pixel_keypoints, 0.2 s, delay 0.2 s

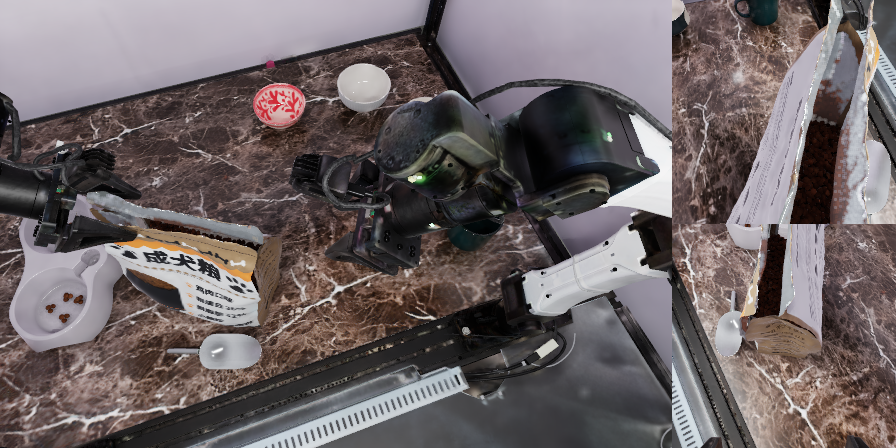R 6 5 484, -67 21 71, 16 -89 43, 60. L -269 -13 554, 78 21 59, 9 89 -44, 58. Camera 790, 1 -44 -90

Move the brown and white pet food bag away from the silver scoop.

R593466498499557496510458500 L180449500292495523294475476
